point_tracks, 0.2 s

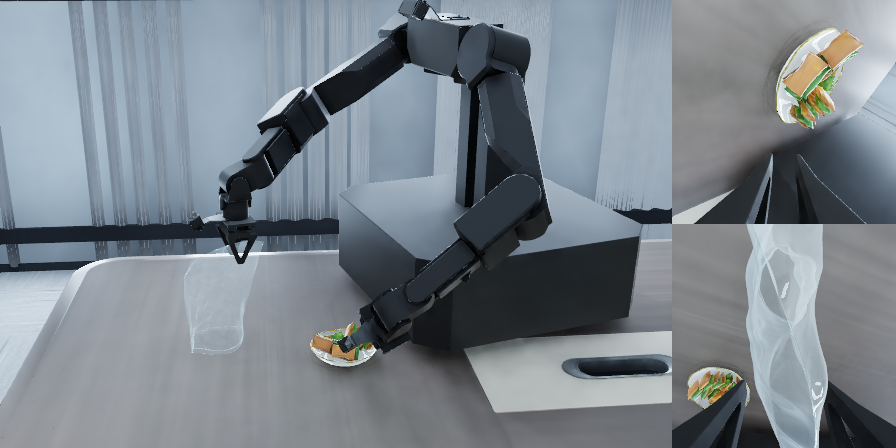R -225 69 1808, -2 95 32, -41 -30 86, 57. L 86 237 1668, -14 42 90, -50 -81 31, 17. Camera 906, 0 -94 -34
0: (235.4, 204.0, 1.769)
1: (241.9, 260.3, 1.775)
2: (231.7, 249.0, 1.841)
10: (388.1, 319.1, 1.561)
11: (372.3, 329.6, 1.674)
12: (381.5, 345.0, 1.662)

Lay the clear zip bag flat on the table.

0: (242.4, 194.4, 1.807)
1: (247.5, 247.4, 1.818)
2: (242.6, 243.9, 1.851)
10: (388.2, 319.2, 1.561)
11: (372.4, 329.7, 1.674)
12: (381.6, 345.1, 1.662)
